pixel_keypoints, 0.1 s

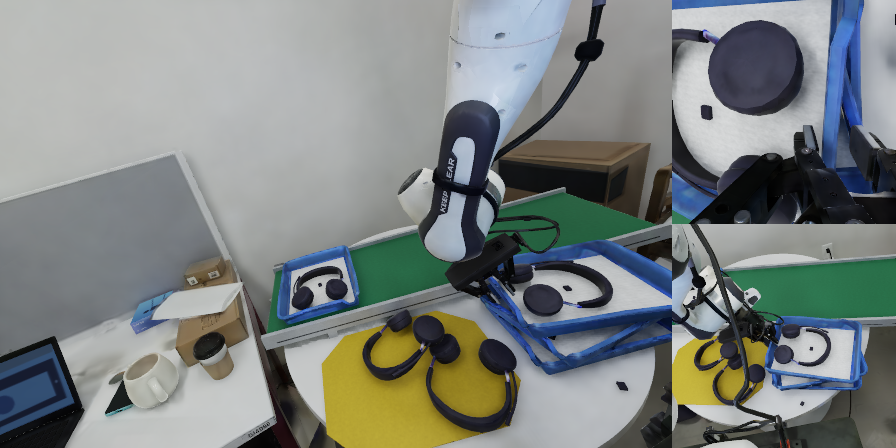R 370 156 653, 67 70 24, -74 61 29, 31. Camera 599, -24 -88 -40

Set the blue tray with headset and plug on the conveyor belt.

R636550505673596510656611507
